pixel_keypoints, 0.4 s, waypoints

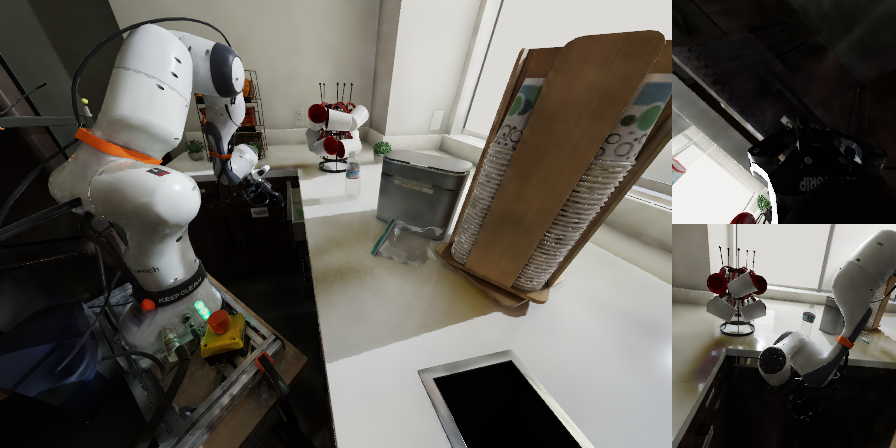R -246 -77 1048, 65 65 39, -58 11 81, 2. Camera 412, 1 -84 -55

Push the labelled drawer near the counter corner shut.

R438445501458471506457471497
